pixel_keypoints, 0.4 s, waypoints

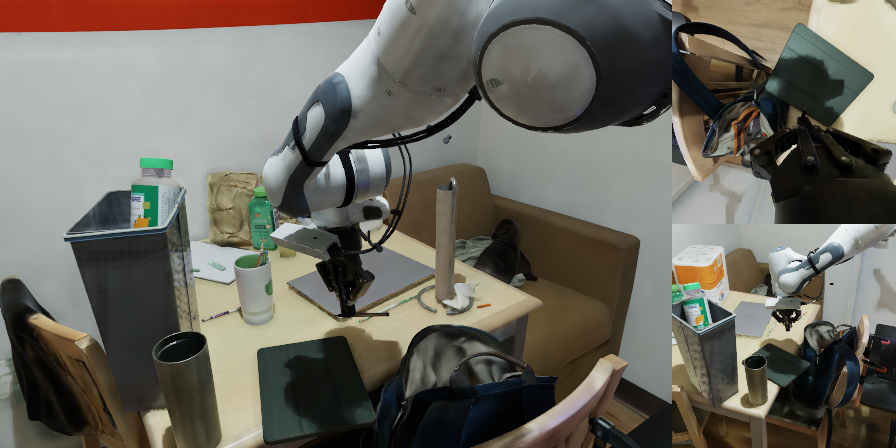R 21 154 825, 11 95 31, -67 -16 73, 7. Camera 612, -4 -93 -37

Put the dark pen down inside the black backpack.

R555511427551624385541620380
